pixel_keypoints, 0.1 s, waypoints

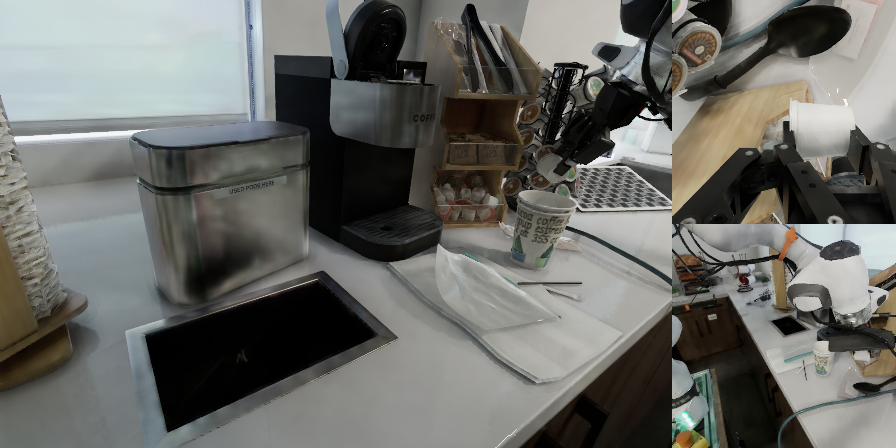R 431 -117 693, -36 66 65, -24 61 -75, 41. Camera 319, 4 -91 -41

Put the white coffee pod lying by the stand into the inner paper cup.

R796303413736389414744407420
